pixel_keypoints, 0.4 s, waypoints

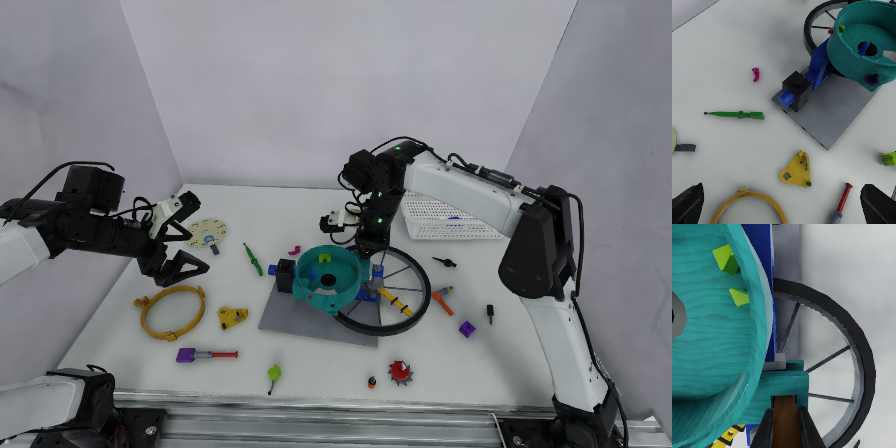R 64 62 719, -19 69 70, 16 -68 72, 15. L -275 52 617, 59 23 78, 58 55 -60, 95. Camera 666, 2 -75 -66

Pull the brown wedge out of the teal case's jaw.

R544481496528544503528533488 L290522500367569500349515500
